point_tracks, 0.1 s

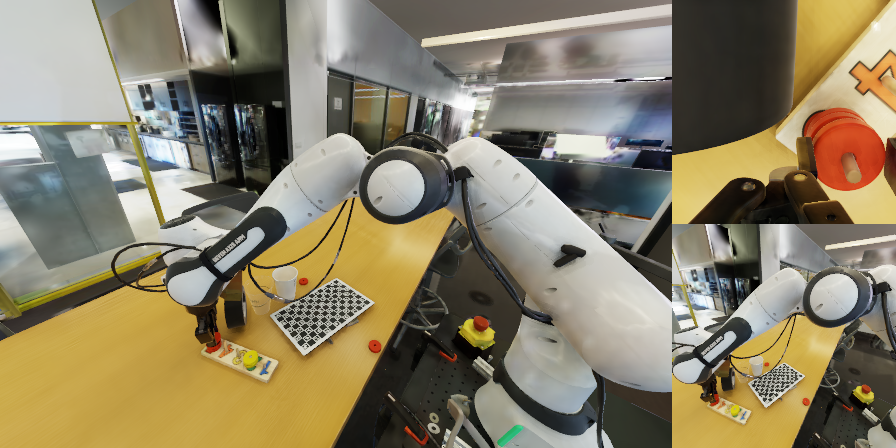R -338 306 627, -1 91 42, 34 40 -85, 36. Camera 609, 3 -90 -43
0: (202.2, 302.3, 0.576)
1: (213.9, 327.7, 0.651)
2: (211.5, 344.3, 0.603)

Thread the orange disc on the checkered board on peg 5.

0: (201.7, 304.3, 0.579)
1: (211.9, 334.3, 0.638)
2: (211.0, 340.3, 0.621)
